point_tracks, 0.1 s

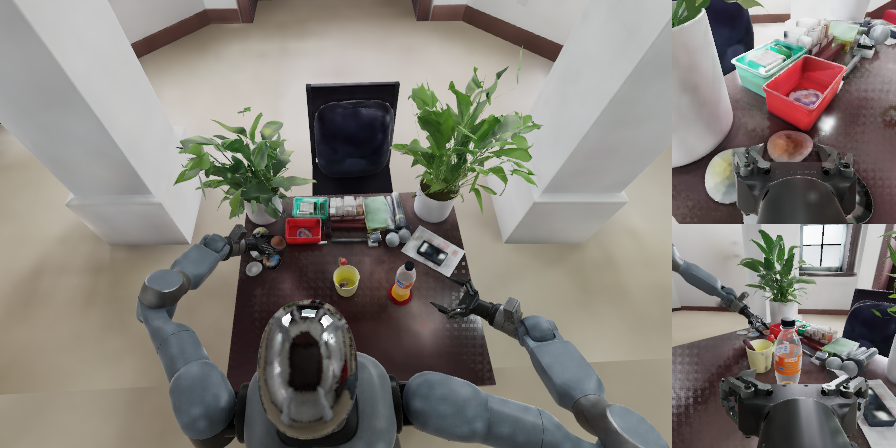R 324 208 1167, -74 -29 61, 61 -67 43, 102. L -238 78 1499, 62 -1 79, 59 67 -45, 81. Camera 1299, -2 -55 -84
0: (474.8, 305.7, 1.095)
1: (428.5, 304.3, 1.141)
2: (447.4, 275.6, 1.193)
10: (254.2, 244.7, 1.404)
11: (284.0, 251.9, 1.476)
12: (271.2, 234.6, 1.521)

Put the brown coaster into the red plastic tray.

0: (474.8, 305.7, 1.094)
1: (428.3, 304.4, 1.141)
2: (447.5, 275.5, 1.194)
10: (254.2, 244.8, 1.406)
11: (282.3, 249.8, 1.483)
12: (272.9, 237.1, 1.517)
